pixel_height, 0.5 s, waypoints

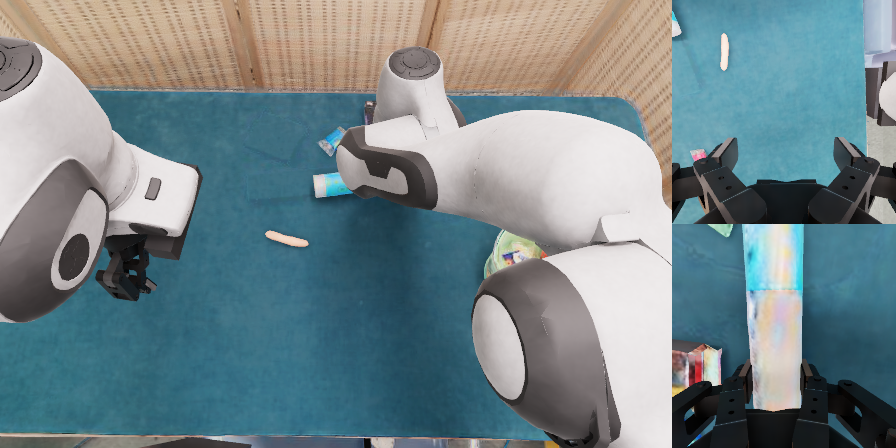R 111 832 429, 0 100 0, 13 0 -99, 37. L -216 559 183, -1 100 -2, -15 -2 -99, 85. Camera 872, 1 93 36, 100 -1 0

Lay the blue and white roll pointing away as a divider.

R391167088500500501463
